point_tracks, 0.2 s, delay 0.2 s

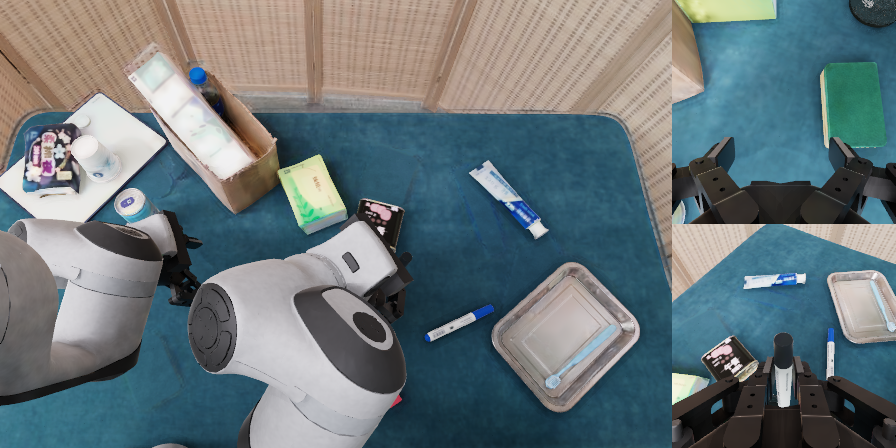R 78 64 625, 54 -5 84, 54 79 -30, 16. L -240 78 810, 41 15 90, 39 86 -32, 83. Camera 865, 2 -36 -93
0: (347.0, 283.6, 0.524)
1: (384.0, 259.1, 0.631)
2: (398.9, 280.2, 0.620)
10: (152.5, 262.2, 0.701)
11: (212.6, 292.6, 0.793)
12: (195.6, 241.7, 0.826)

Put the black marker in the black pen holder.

0: (331.5, 279.9, 0.527)
1: (378.8, 258.0, 0.626)
2: (386.6, 269.9, 0.620)
10: (152.6, 262.3, 0.702)
11: (212.7, 292.8, 0.793)
12: (195.7, 241.9, 0.826)
